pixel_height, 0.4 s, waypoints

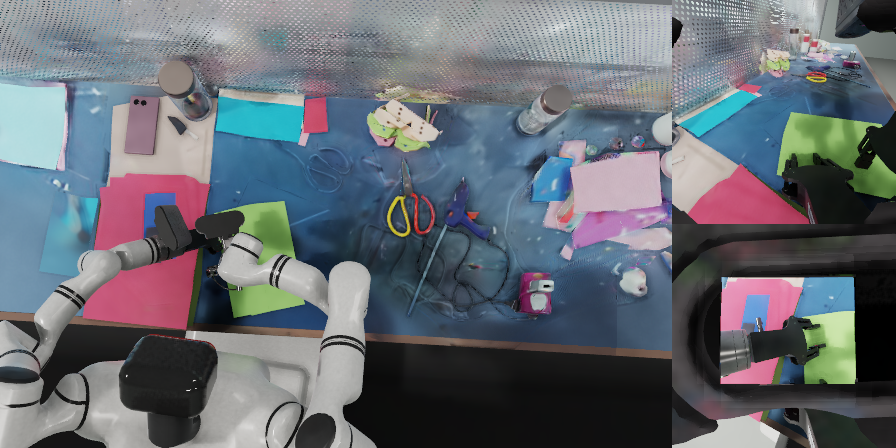R -257 1342 37, -27 96 -5, 94 28 19, 53. L -259 1366 134, 65 71 28, 40 0 -92, 36. Camera 1383, 0 99 11, 100 0 0

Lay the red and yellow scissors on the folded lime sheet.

R290260077508505490501 L228231016500500501501
